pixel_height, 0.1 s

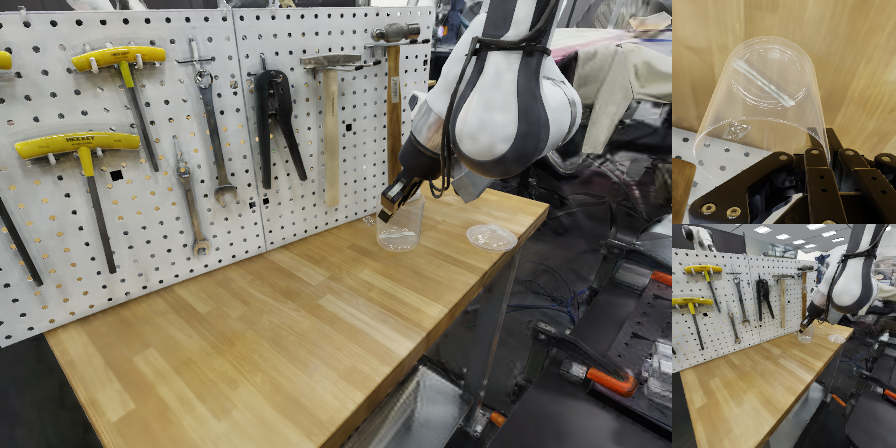R 85 312 596, -35 89 29, -60 3 -80, 7. Camera 395, -1 49 87, 100 3 0

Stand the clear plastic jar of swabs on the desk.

R388211088500500500493
